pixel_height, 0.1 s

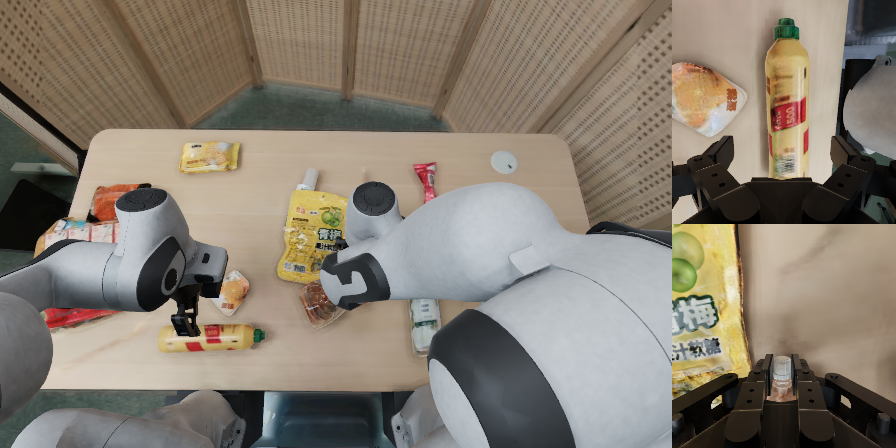R 68 860 258, 1 100 0, 98 -1 -22, 16. L -280 787 111, 0 93 -37, 1 -37 -93, 85. Camera 903, 1 93 37, 100 -1 0

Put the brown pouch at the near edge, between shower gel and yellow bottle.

R362254073500500500484 L200313116500500500499
